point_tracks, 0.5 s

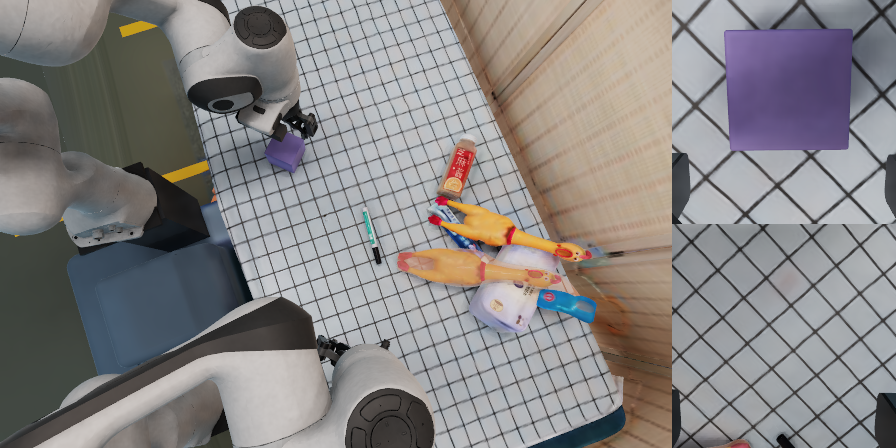R 37 213 613, -1 16 99, -91 -40 5, 85. L -110 -216 854, -1 17 99, -91 -42 6, 85. Camera 936, 1 -16 -99
0: (365.8, 374.9, 0.494)
1: (389.5, 371.9, 0.610)
2: (328.9, 344.1, 0.616)
10: (279.3, 100.1, 0.735)
11: (265.1, 116.9, 0.857)
12: (307.8, 136.0, 0.850)

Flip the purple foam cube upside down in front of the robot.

0: (364.2, 375.7, 0.493)
1: (388.7, 372.4, 0.608)
2: (327.9, 344.6, 0.614)
10: (275.6, 119.2, 0.768)
11: (262.7, 133.2, 0.889)
12: (304.0, 150.9, 0.883)
